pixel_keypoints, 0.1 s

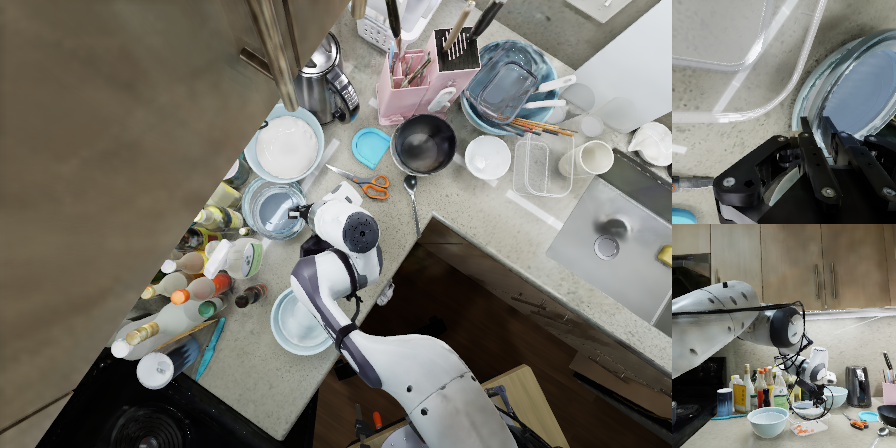R -86 -43 808, -38 -16 91, -93 8 -37, 13. Camera 861, 0 -6 -100

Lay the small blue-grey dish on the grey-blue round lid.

R480477509471470506464471512
